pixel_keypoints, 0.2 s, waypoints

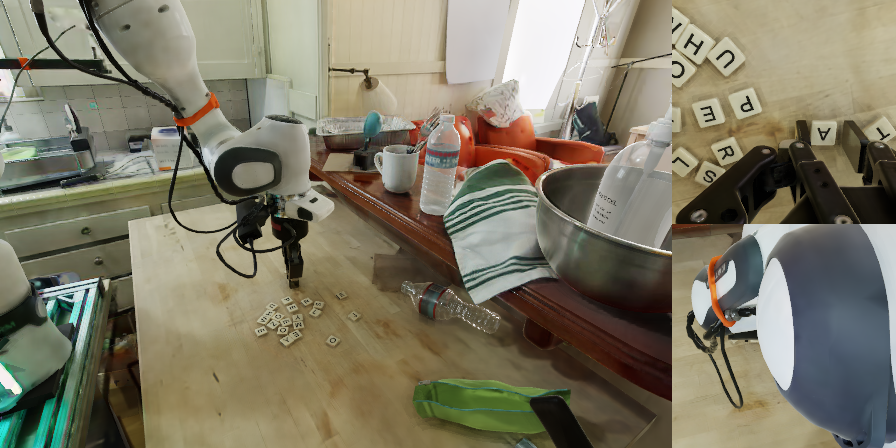R -96 121 768, -1 88 47, -28 -45 85, 31. Camera 478, 1 -89 -46

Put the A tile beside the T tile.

R454510500458585518456577483
